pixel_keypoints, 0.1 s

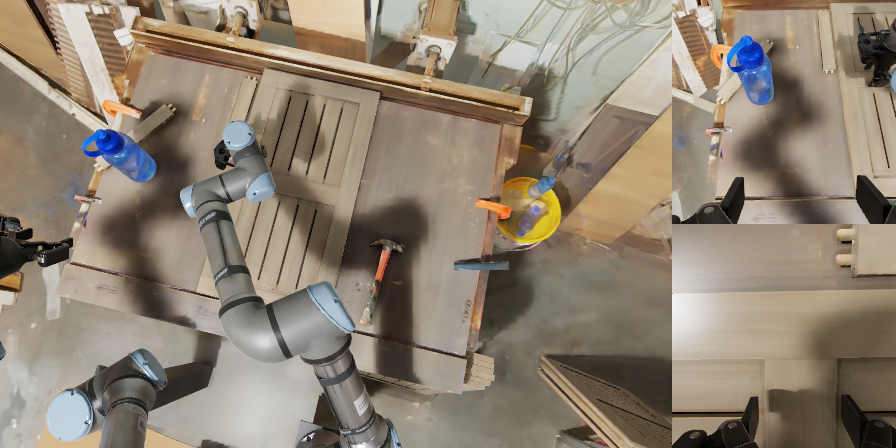R -237 -143 1371, 0 24 97, 23 -95 23, 69. L -592 27 924, 12 -25 96, 97 22 -7, 88. Camera 1336, 0 -23 -97

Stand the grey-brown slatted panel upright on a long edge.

R416412510419452509427414509
